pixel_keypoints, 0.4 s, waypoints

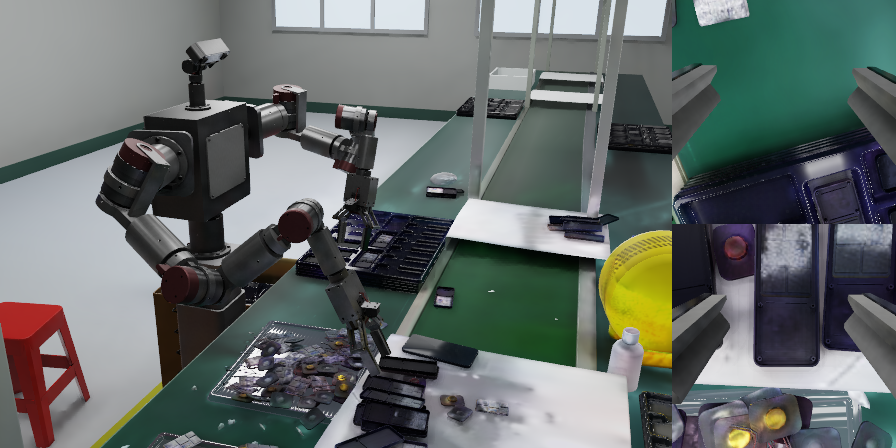R 94 290 1420, 43 89 15, -34 32 -89, 65. L 45 61 1908, -15 98 15, -78 -21 58, 70. Camera 820, 0 -94 -34

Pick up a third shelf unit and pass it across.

R519640519546705506542718538 L522470500502526501530538499
